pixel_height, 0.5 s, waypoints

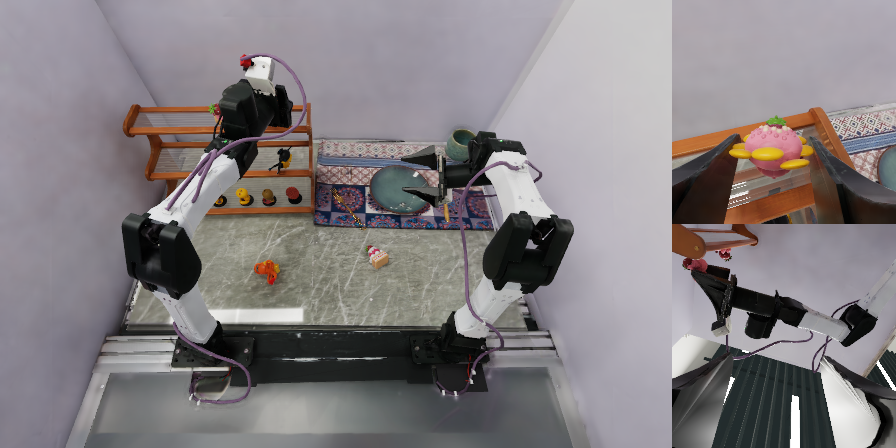R 188 561 477, -93 34 13, -3 31 -95, 76. L -137 499 667, 27 3 96, 96 -4 -27, 59. Camera 859, 2 86 52, 100 -2 0

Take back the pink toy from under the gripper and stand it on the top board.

R409176298499500499499 L279098359502500501459
